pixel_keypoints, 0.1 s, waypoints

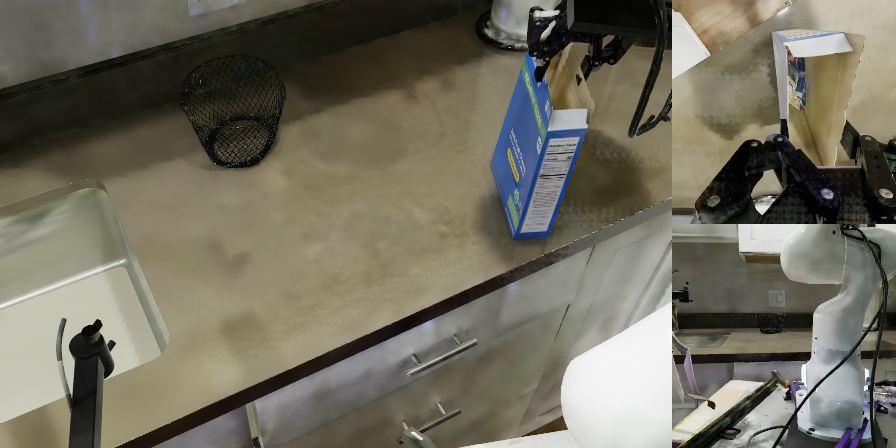R 303 -201 966, -9 58 81, -99 -8 -6, 54. Camera 824, 0 -67 -74

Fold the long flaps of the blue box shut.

R757168500748282500697274500
